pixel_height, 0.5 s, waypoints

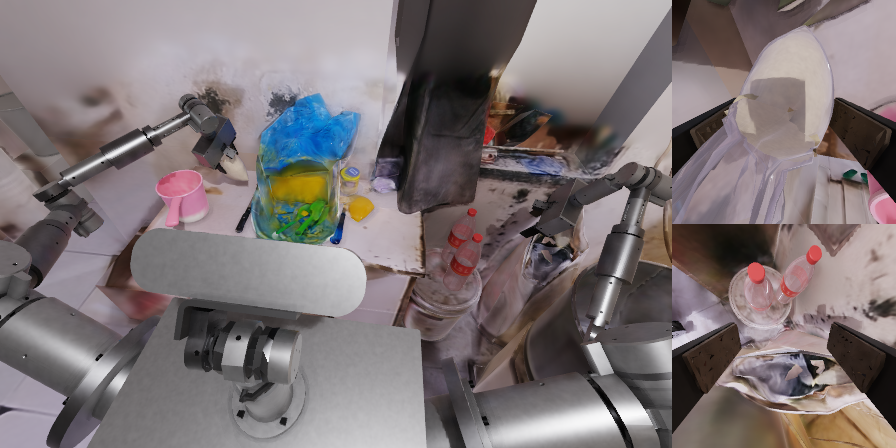R 602 674 647, -13 92 38, 58 -24 78, 78. L -381 624 903, 0 90 44, -40 40 -82, 74. Camera 982, 0 72 69, 100 0 0

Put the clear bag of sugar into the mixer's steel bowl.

R531223308 L224191386485479462481
